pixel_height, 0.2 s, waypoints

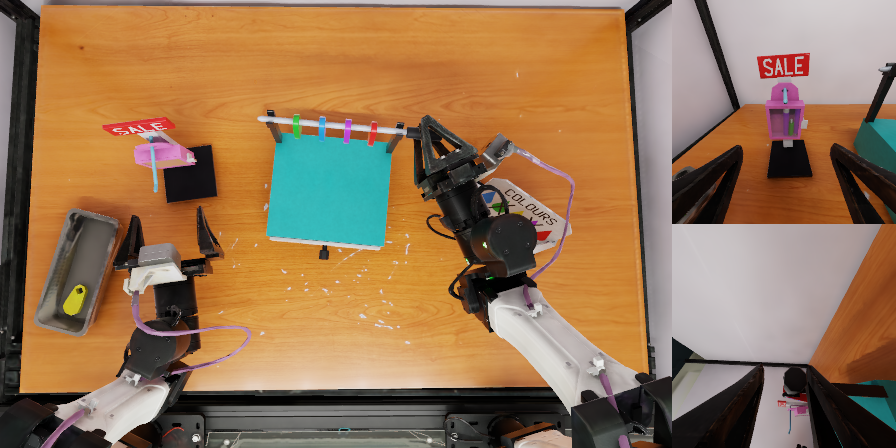R 132 563 175, -44 -1 90, -1 100 1, 40. L -239 627 57, -14 5 99, 99 4 14, 88. Camera 755, 2 100 8, 100 -2 0

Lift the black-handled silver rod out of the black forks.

R422133187498501498501 L169220129500500500501
